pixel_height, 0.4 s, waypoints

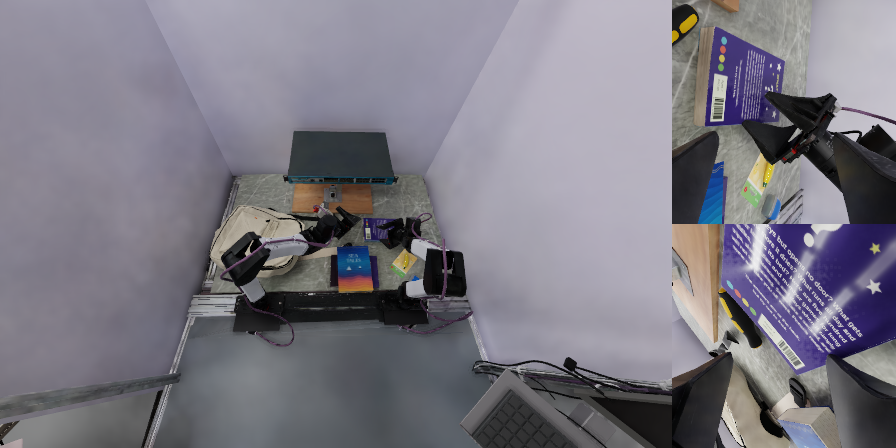R 245 915 500, -33 69 65, 30 73 -62, 69. L 91 807 486, 58 35 74, 45 -89 8, 84. Camera 975, 2 86 51, 100 -3 0

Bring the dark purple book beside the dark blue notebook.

R381233058499500501501 L354225147477496489501
